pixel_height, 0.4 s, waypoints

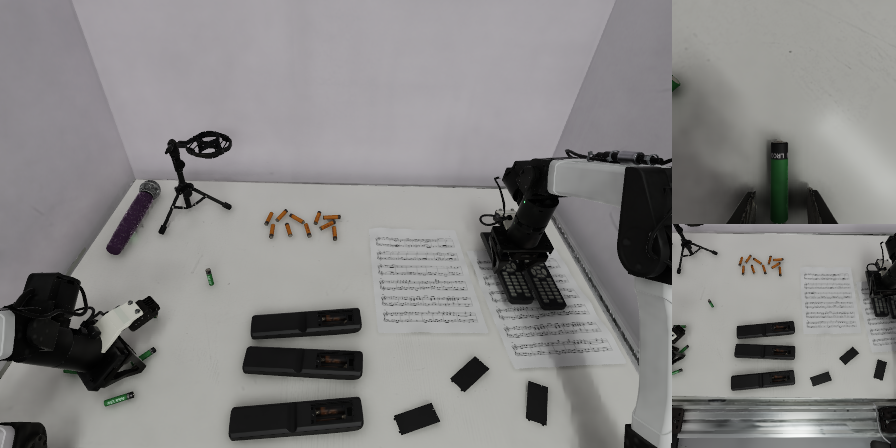R 371 632 603, 0 100 7, -100 0 -3, 48. L -340 656 393, 35 86 36, 72 0 -69, 33. Camera 670, 1 65 76, 100 -2 0

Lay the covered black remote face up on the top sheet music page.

R506272023497500500488 L133360013500501501499
